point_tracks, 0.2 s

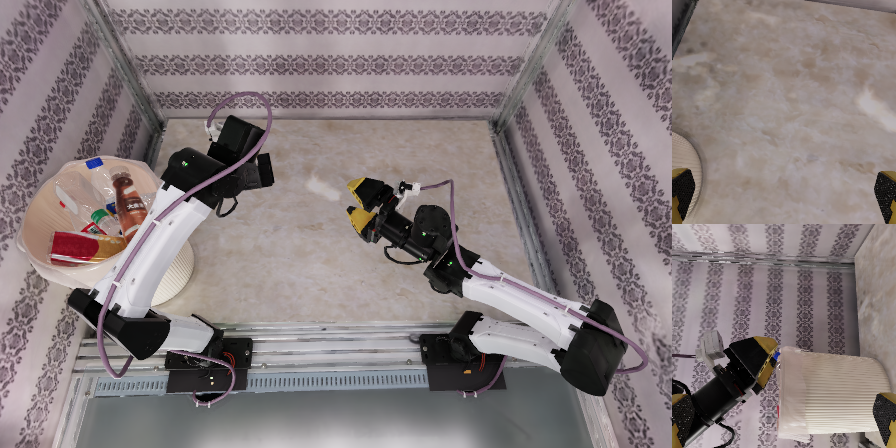R 33 -50 773, -79 -54 30, 1 46 89, 92. L -208 -110 780, -17 -22 96, 97 -18 14, 92. Camera 950, 2 -49 -87
0: (400.7, 231.5, 0.737)
1: (352.6, 184.4, 0.723)
2: (351.4, 212.9, 0.823)
10: (230.5, 177.0, 0.665)
11: (263.1, 167.1, 0.788)
12: (208.6, 175.6, 0.773)

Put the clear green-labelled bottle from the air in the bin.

0: (400.7, 231.5, 0.738)
1: (352.7, 184.3, 0.723)
2: (351.3, 213.0, 0.823)
10: (238.6, 175.9, 0.673)
11: (269.8, 165.3, 0.795)
12: (215.5, 173.8, 0.780)
